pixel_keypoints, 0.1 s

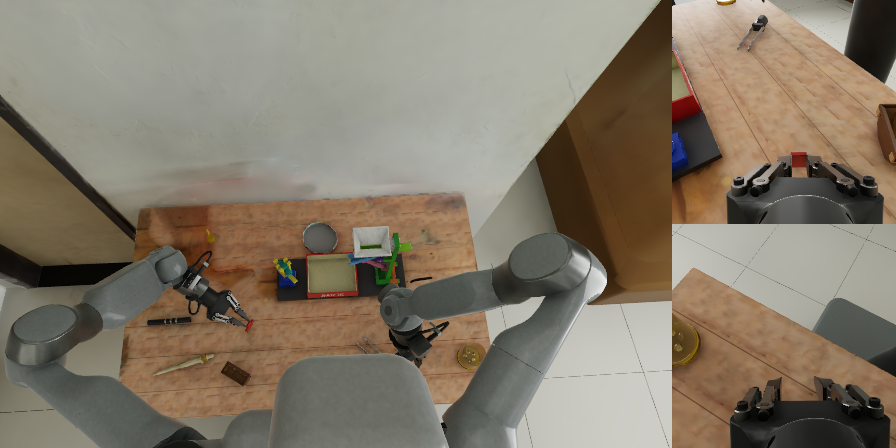R 204 399 1159, 20 69 70, -82 50 -26, 39. L -253 283 1220, 64 61 47, -46 79 -40, 17. Camera 1272, 0 -44 -90

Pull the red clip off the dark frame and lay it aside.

R565684496579704498560727496 L379617503409655506413646500
